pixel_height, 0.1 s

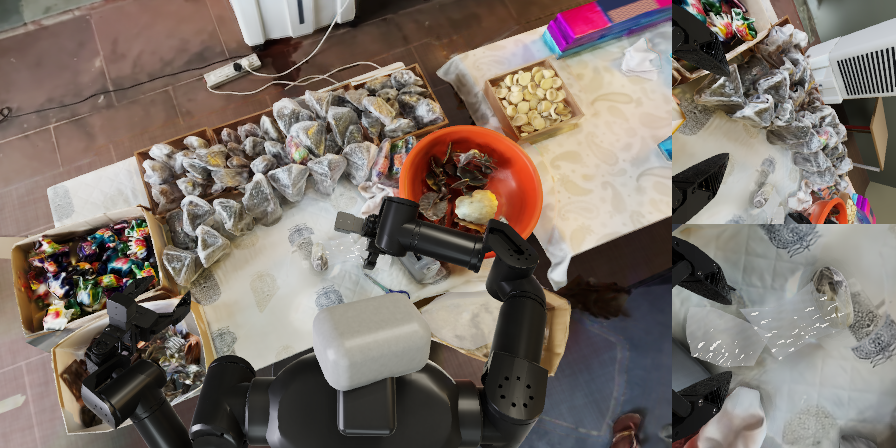R 88 1350 341, -12 99 3, 22 0 98, 83. L -406 1142 206, 30 59 75, 93 2 -38, 92. Camera 1381, -1 96 30, 100 1 0

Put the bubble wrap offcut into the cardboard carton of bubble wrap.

R370248027499495498501
